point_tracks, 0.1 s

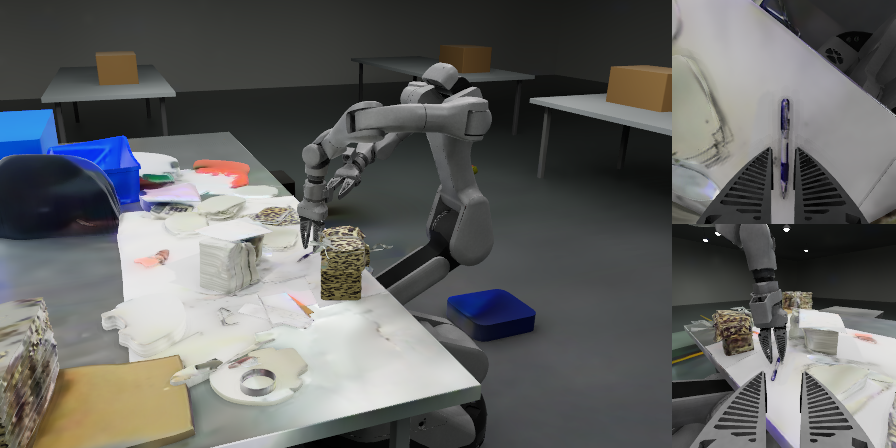R -9 -110 2267, -40 56 -72, -91 -14 40, 46. L -87 77 2088, -9 91 40, 85 28 -45, 28. Camera 821, 0 -94 -34
0: (346.1, 178.2, 2.354)
1: (341.7, 195.6, 2.254)
2: (325.6, 193.5, 2.281)
10: (313.2, 214.2, 2.041)
11: (316.5, 248.4, 2.078)
12: (304.7, 244.2, 2.099)

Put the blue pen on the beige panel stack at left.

0: (346.1, 178.2, 2.354)
1: (341.6, 195.6, 2.254)
2: (325.7, 193.6, 2.280)
10: (313.6, 216.1, 2.044)
11: (316.8, 250.3, 2.081)
12: (305.0, 246.1, 2.102)
